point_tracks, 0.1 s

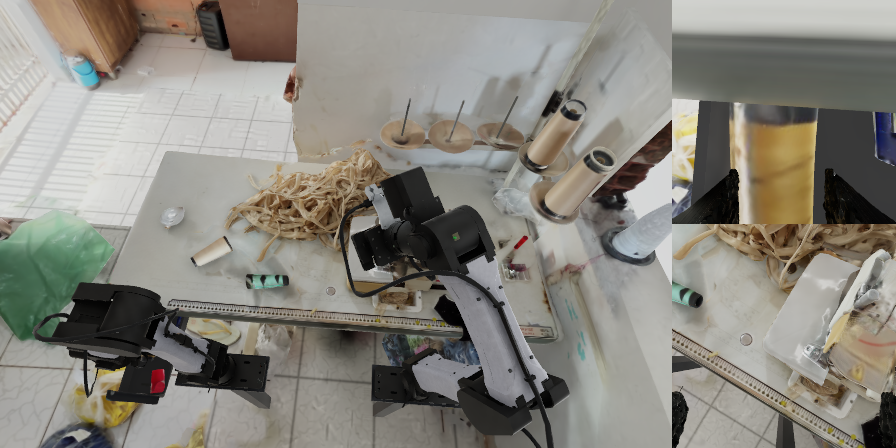R 86 31 700, -24 7 97, 90 -35 25, 94. L -487 290 965, -12 6 99, 99 8 12, 42. Camera 926, 3 -52 -85
0: (407.1, 238.0, 0.584)
1: (354.3, 250.9, 0.686)
2: (405.5, 229.4, 0.714)
10: (134.0, 345.3, 0.846)
11: (165.4, 333.4, 0.969)
12: (141.2, 332.4, 0.961)

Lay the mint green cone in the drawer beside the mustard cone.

0: (407.2, 238.0, 0.584)
1: (354.3, 251.0, 0.686)
2: (405.6, 229.4, 0.714)
10: (128.1, 346.0, 0.813)
11: (161.8, 333.7, 0.936)
12: (137.1, 332.7, 0.929)
